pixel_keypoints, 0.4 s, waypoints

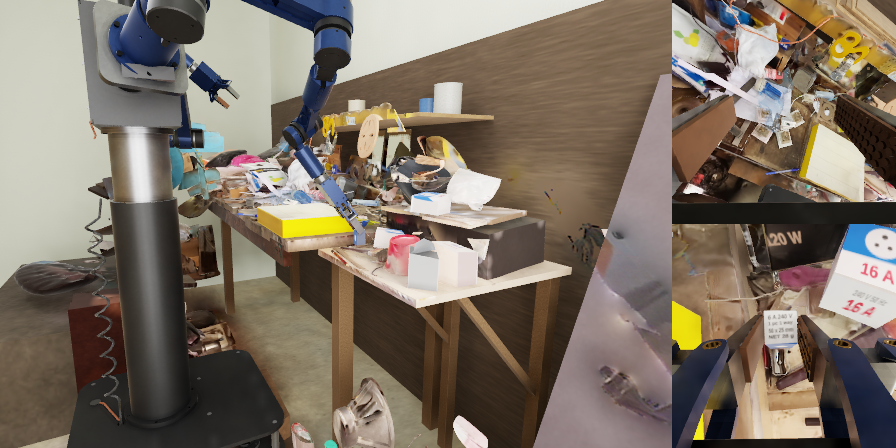R 64 11 1205, 57 77 30, 27 17 -95, 27. L -412 -487 1607, 68 56 47, 68 -26 -69, 75. Camera 261, 0 -98 -18

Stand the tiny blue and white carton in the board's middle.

R499459499520503496524507503 L374287500404311500392327500
